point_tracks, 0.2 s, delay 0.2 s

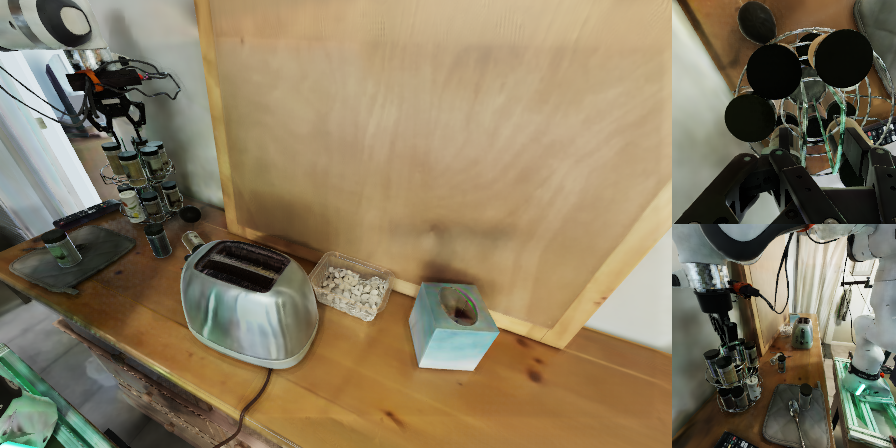R -588 -240 766, 0 80 60, -78 37 -51, 48. Camera 542, 7 -81 -58
0: (107.6, 93.4, 0.695)
1: (142.5, 137.0, 0.784)
2: (114.5, 142.2, 0.749)

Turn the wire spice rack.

0: (106.0, 93.4, 0.693)
1: (131.5, 138.9, 0.770)
2: (123.3, 140.4, 0.760)
